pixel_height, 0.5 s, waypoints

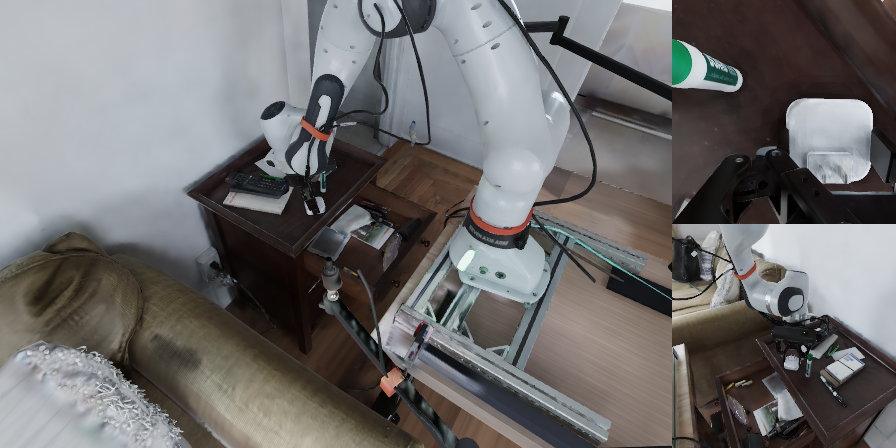R -66 829 863, 25 97 6, 24 0 -97, 59. Camera 1090, 0 73 69, 100 0 0

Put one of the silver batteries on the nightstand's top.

R314205261500500500513
